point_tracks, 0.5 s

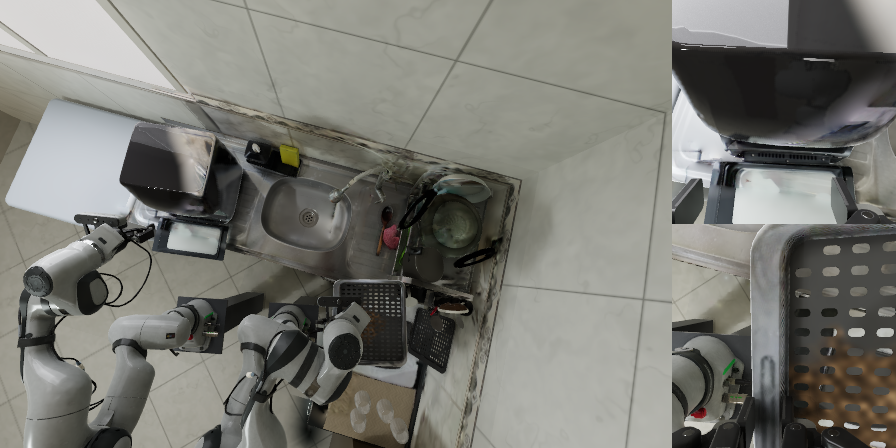R 1 313 941, -5 14 99, 100 2 5, 23. L -654 2 970, 3 -37 93, 100 10 1, 89. Camera 1514, 0 -15 -99
0: (338.3, 328.3, 0.823)
1: (329.7, 320.3, 0.940)
2: (342.8, 320.4, 0.942)
10: (113.9, 239.8, 0.859)
11: (156.8, 226.2, 0.971)
12: (124.1, 223.0, 0.970)

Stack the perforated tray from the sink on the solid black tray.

0: (356.5, 359.6, 0.903)
1: (350.2, 347.0, 1.022)
2: (355.4, 349.4, 1.022)
